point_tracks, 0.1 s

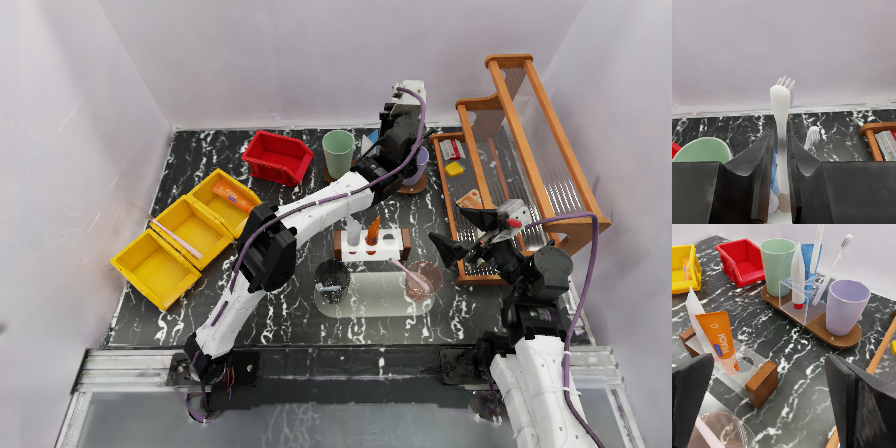R 237 -3 719, -60 -71 37, 80 -52 30, 90. L 129 -249 812, 0 -85 52, 100 1 3, 7. Camera 849, -2 -51 -86
0: (496.8, 266.6, 0.674)
1: (432.5, 237.1, 0.702)
2: (469.9, 209.1, 0.735)
10: (396.4, 155.4, 0.749)
11: (397.3, 116.8, 0.812)
12: (385.8, 116.5, 0.812)

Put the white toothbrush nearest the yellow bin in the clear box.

0: (496.8, 266.7, 0.674)
1: (432.4, 237.1, 0.703)
2: (470.0, 209.1, 0.735)
10: (398.2, 168.5, 0.790)
11: (396.5, 131.8, 0.856)
12: (388.4, 131.3, 0.854)
